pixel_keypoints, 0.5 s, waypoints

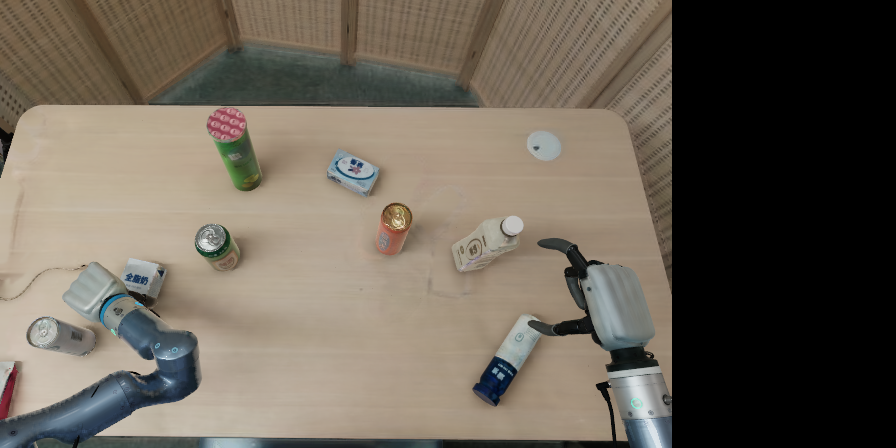R 291 88 671, -75 -10 65, 9 -99 -5, 104, tips -23 66 135, -33 160 136, -38 86 86, -50 82 73, -63 83 57. L -390 124 876, 16 6 99, -89 -43 17, 102, tips -1 65 139, 6 160 139, 18 81 83, 34 79 73, 50 86 61. Camera 910, 0 -37 -93

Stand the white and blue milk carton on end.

R798618500696653500706530500 L263603538290584527318608538t499516492i504483504
